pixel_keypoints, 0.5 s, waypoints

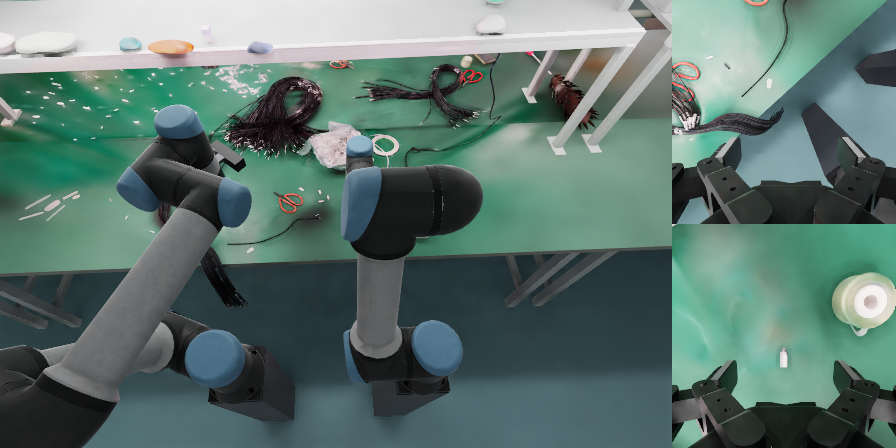R 69 -62 1228, 1 53 85, -39 78 -49, 85. L -280 -33 887, 3 53 85, 77 53 -35, 85. Camera 1049, -1 -53 -85

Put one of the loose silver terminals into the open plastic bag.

R521443507522469494517482519 L373435500
